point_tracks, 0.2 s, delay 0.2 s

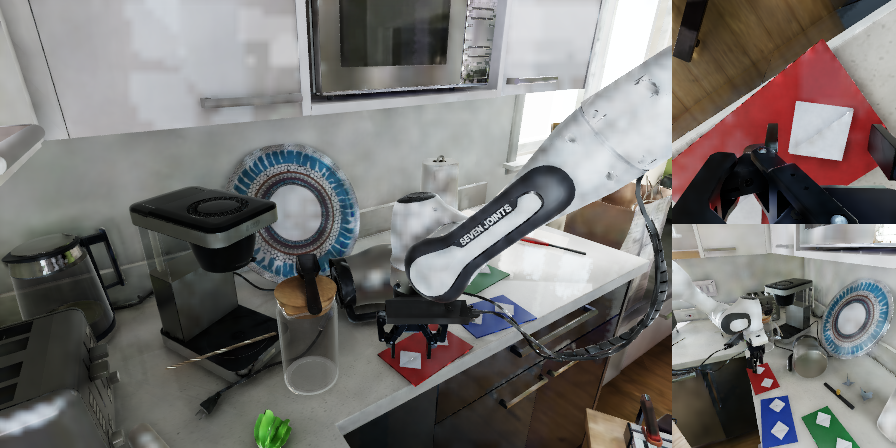R 156 271 781, 4 93 37, -100 1 8, 68. Camera 576, -3 -92 -38
0: (412.5, 304.8, 0.737)
1: (432.2, 354.0, 0.777)
2: (389.2, 353.3, 0.785)

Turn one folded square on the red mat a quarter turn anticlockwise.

0: (412.3, 309.0, 0.740)
1: (431.8, 359.2, 0.777)
2: (389.1, 354.9, 0.794)
